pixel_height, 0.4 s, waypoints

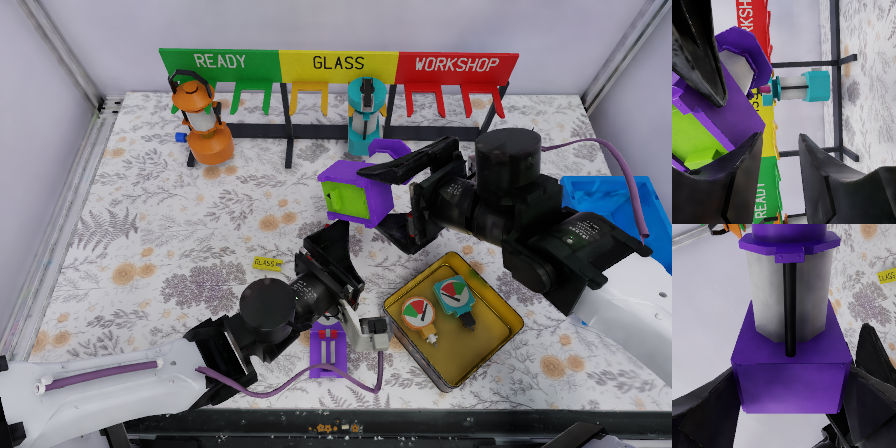R 53 448 303, -61 48 63, 21 86 -46, 68. L 15 519 280, 69 13 71, -7 99 -11, 30. Camera 708, 0 87 50, 100 -1 0

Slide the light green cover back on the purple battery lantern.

R367203254495499506460 L341249161520504532501
